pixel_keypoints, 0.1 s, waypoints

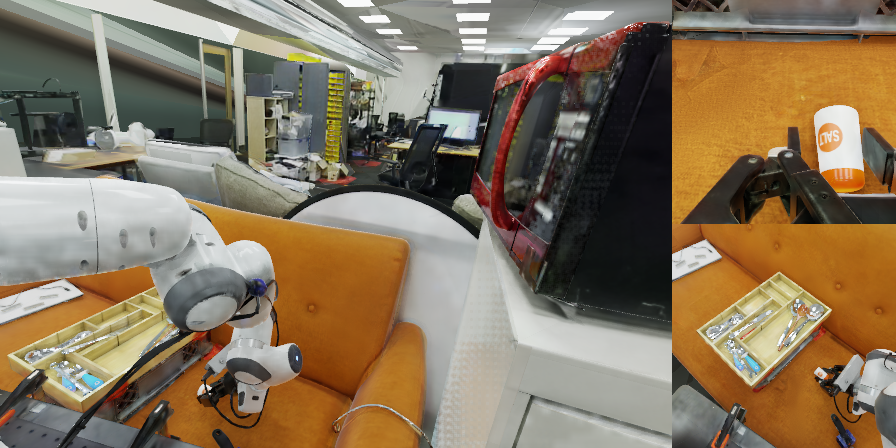R -371 488 959, -80 46 40, 33 -22 92, 48. Camera 838, 6 -93 -35

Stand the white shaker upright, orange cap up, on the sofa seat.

R403736510368763513386736518
